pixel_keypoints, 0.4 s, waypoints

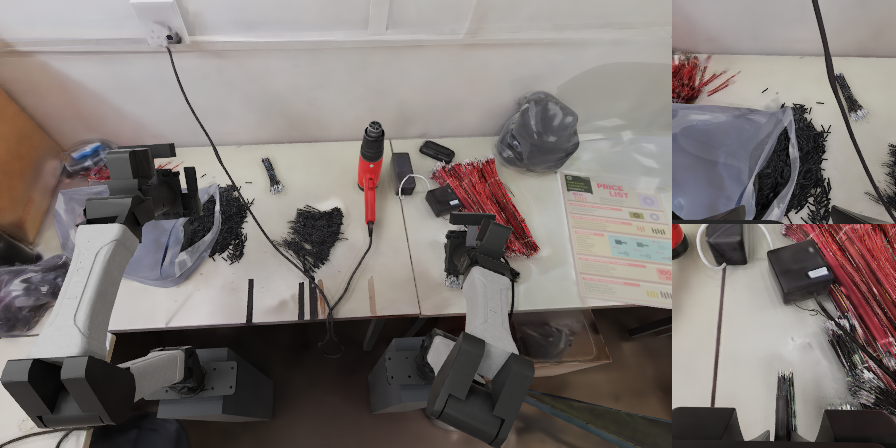R 288 97 889, -1 -18 98, 100 3 2, 16. L -341 -36 781, -4 -26 96, 100 -6 3, 74. Camera 877, 1 -50 -87

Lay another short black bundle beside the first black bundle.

R633574490612549491620549490 L324496500369474500326478500
